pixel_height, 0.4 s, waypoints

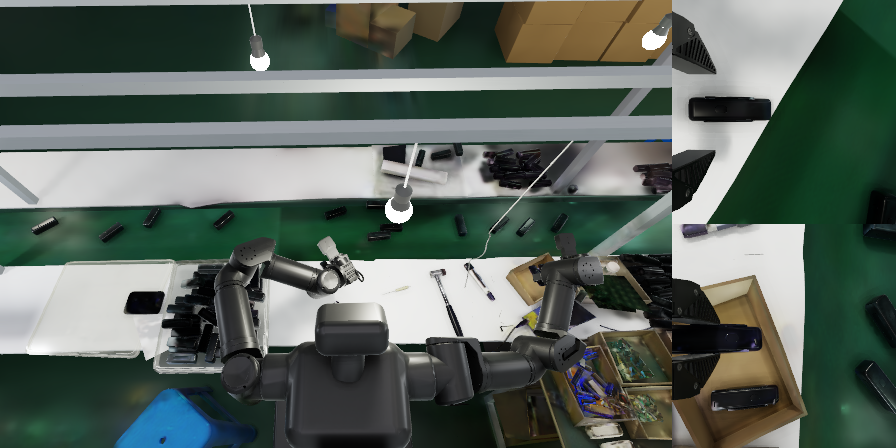R 752 1239 532, -2 96 29, 100 0 7, 28. L -8 1287 578, -18 94 30, 85 0 53, 72. Camera 1341, 0 85 52, 100 0 0

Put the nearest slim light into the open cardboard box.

R541278103500500500486 L333272053499499500498
